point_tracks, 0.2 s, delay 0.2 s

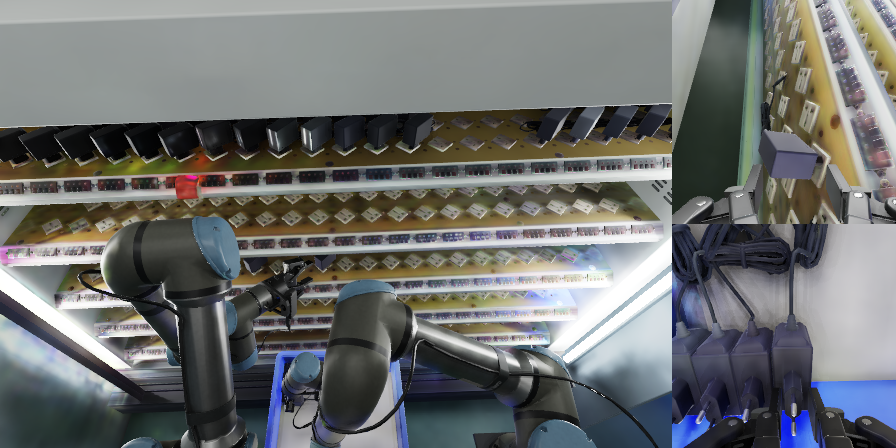R -160 577 1138, -24 64 73, -3 74 -67, 24. L -83 146 1045, 65 -28 70, -3 92 40, 54. Camera 948, -2 -67 -74
0: (293.8, 385.2, 1.051)
1: (289.3, 388.8, 1.153)
2: (287.7, 403.1, 1.123)
10: (279.2, 287.6, 0.960)
11: (309.2, 281.6, 1.059)
12: (309.2, 261.0, 1.030)

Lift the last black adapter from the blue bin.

0: (294.3, 385.3, 1.052)
1: (289.4, 392.7, 1.146)
2: (288.7, 399.3, 1.132)
10: (278.8, 287.3, 0.960)
11: (308.8, 281.2, 1.059)
12: (308.9, 260.7, 1.029)
